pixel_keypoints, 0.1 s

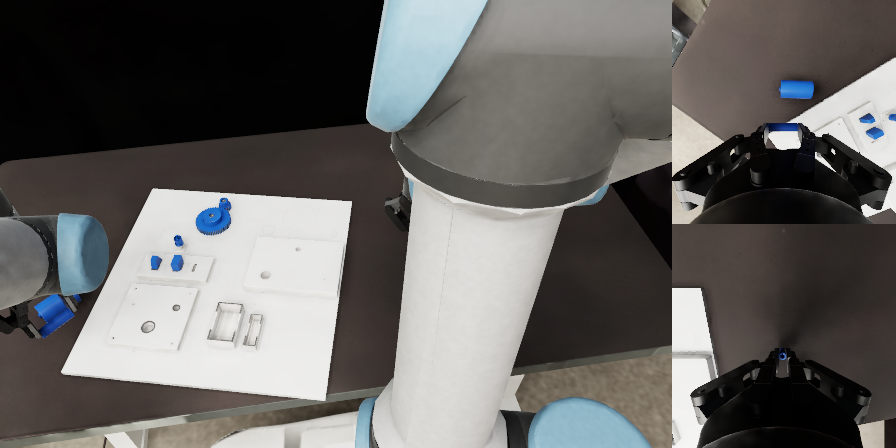R 142 23 886, 3 67 74, 99 7 -10, 11. L -405 129 758, 3 68 73, 64 -58 51, 45. Camera 708, -2 -68 -74

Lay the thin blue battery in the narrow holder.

R592442500578519499591521501 L227538478269611469255631494
